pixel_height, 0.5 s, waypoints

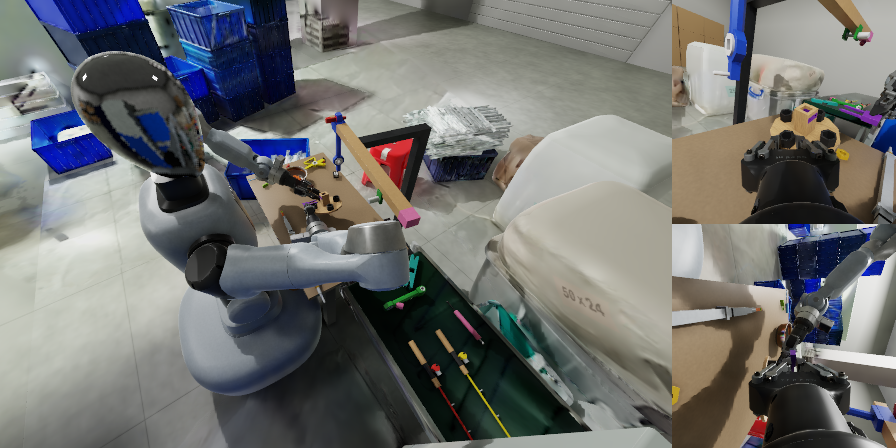R -116 744 732, -26 31 91, -14 -95 28, 9. L -69 815 854, 88 26 -40, -35 -22 -91, 29. Camera 1304, 0 76 65, 100 0 0

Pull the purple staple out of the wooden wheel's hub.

R308207570500500501491 L321197488500500500471
